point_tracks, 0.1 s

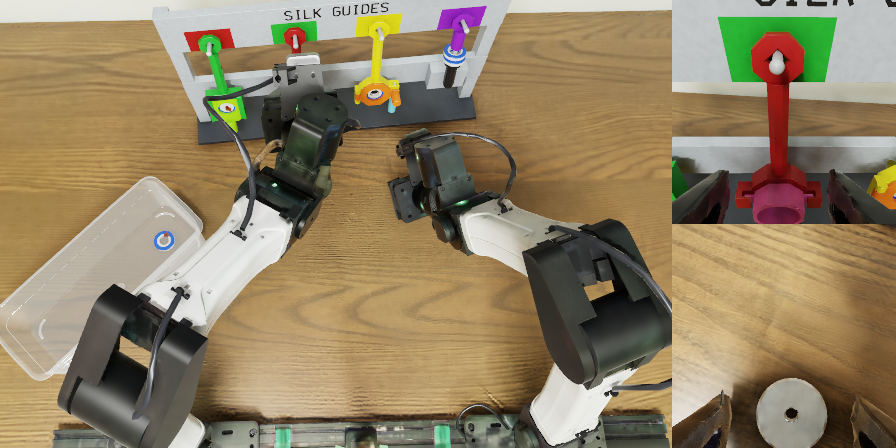R 127 -69 959, -22 -26 94, 93 -34 12, 57. L -50 -189 793, -9 -76 65, 100 -9 3, 44. Camera 904, 0 -32 -95
0: (437.6, 198.6, 0.846)
1: (389.6, 191.1, 0.954)
2: (431.0, 176.1, 0.963)
10: (305.4, 146.9, 0.716)
11: (323.1, 88.2, 0.794)
12: (278.2, 92.1, 0.793)

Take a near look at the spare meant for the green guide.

0: (437.7, 198.6, 0.846)
1: (390.7, 190.8, 0.954)
2: (430.2, 176.3, 0.963)
10: (305.3, 146.9, 0.716)
11: (322.6, 88.2, 0.794)
12: (278.3, 92.1, 0.793)
